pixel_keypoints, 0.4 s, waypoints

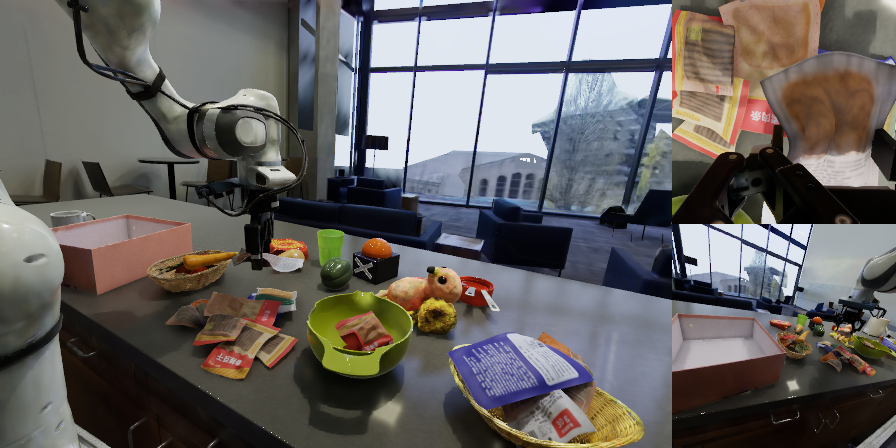R -163 83 710, -3 98 21, 4 -21 98, 66. Camera 382, 4 -97 -23

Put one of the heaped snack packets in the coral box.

R374438585378519593380509571
